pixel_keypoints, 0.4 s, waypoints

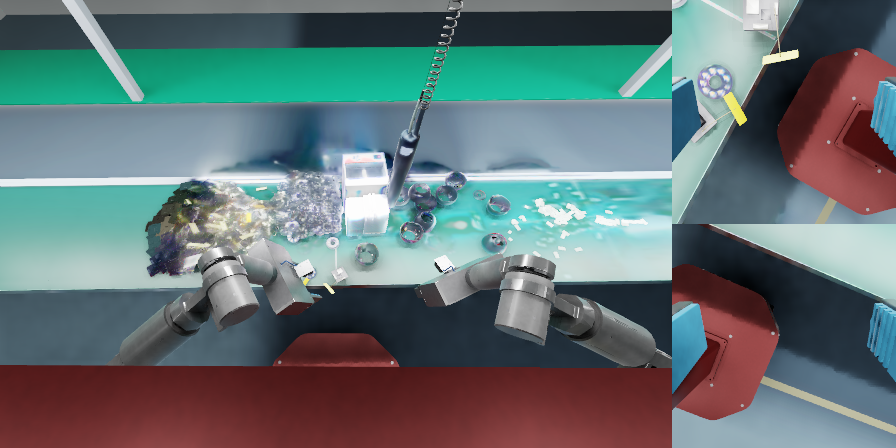R 229 141 670, -10 28 96, 92 -35 20, 74. L -68 141 688, 35 29 89, 49 75 -43, 74. Base. Head 0 60. Camera 834, 0 -50 -87

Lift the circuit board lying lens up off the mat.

R625584500581603500615579500 L446579500 B520504500 E500500
